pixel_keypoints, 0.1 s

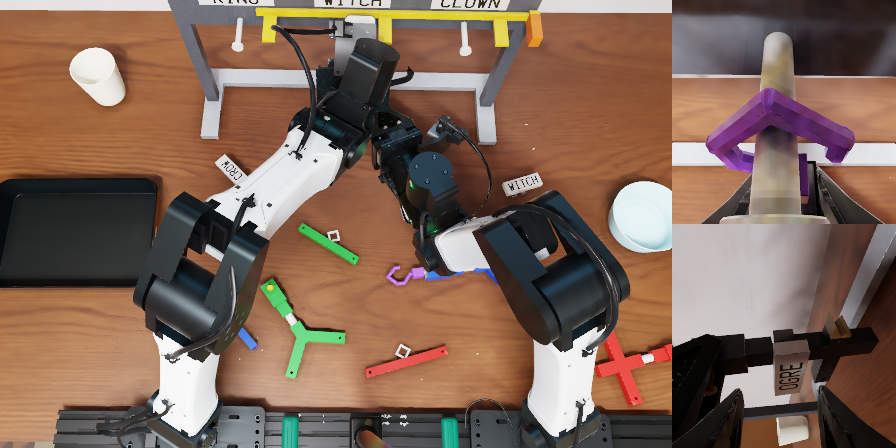R 64 -169 878, -37 -83 41, 7 42 90, 37. L 28 -242 855, 4 -64 77, 100 2 -4, 23. Camera 892, 0 -34 -94

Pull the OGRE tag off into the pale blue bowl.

R561428511527320507527356512 L517318500528263500509262500
